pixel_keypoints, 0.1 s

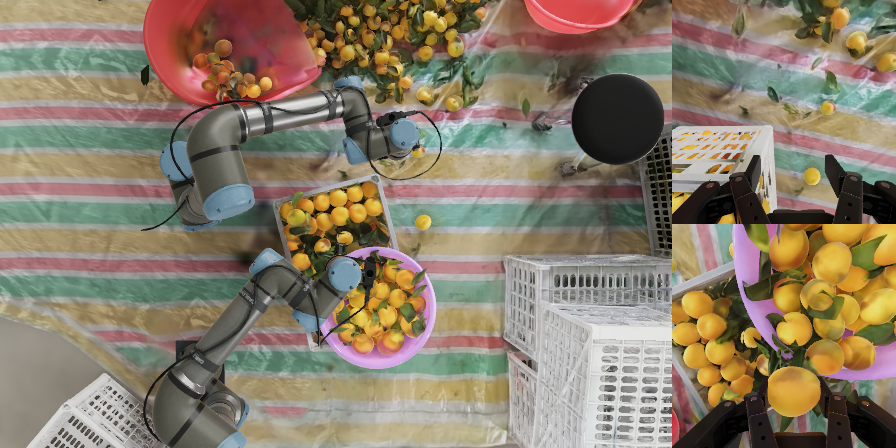R 1 124 1551, -5 4 100, -12 99 -4, 53. L 175 -216 1672, 1 3 100, 97 -25 0, 73. Camera 1990, 0 3 -100

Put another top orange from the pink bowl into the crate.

R491531515490520513491537515 L570360525578366523553376523
